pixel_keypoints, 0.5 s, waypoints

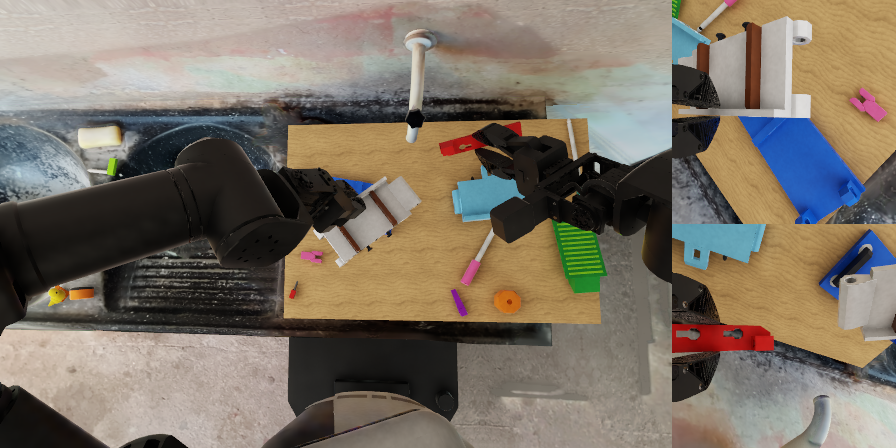R 253 -142 719, -38 -44 82, -35 -75 -57, 27. L 36 -45 729, 41 -8 91, -59 -79 20, 6. Camera 890, -9 -12 -99

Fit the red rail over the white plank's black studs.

R683473460623431436621417453 L492465500517456499523469501
